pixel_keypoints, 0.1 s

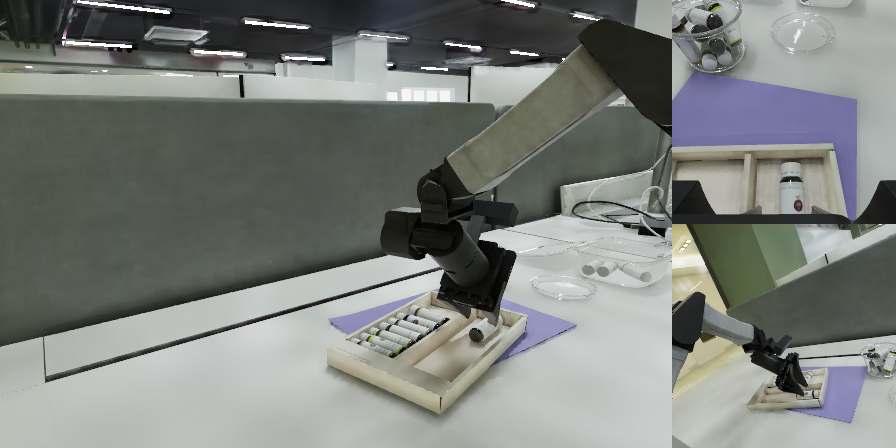R 227 146 683, 56 47 68, 72 13 -68, 43. Camera 330, -3 -98 -21

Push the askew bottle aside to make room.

R620613510631645505666660510
